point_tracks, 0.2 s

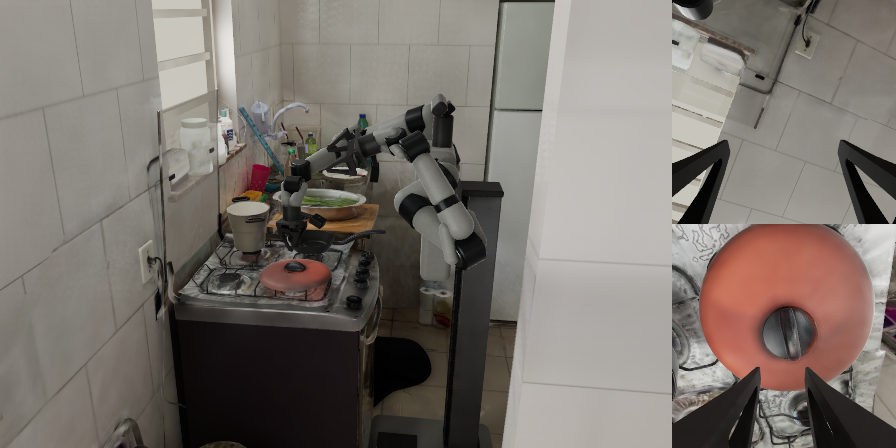R -133 68 1864, 2 95 32, -36 30 -88, 36. L -14 -174 1585, -91 29 28, -2 67 -74, 89. Camera 832, 0 -94 -34
0: (291.6, 209.1, 1.826)
1: (297.1, 242.8, 1.888)
2: (289.5, 248.9, 1.839)
10: (373.0, 143.9, 1.551)
11: (330.4, 171.1, 1.545)
12: (331.4, 146.8, 1.626)

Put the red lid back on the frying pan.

0: (292.3, 211.1, 1.817)
1: (297.5, 244.4, 1.883)
2: (290.3, 251.0, 1.832)
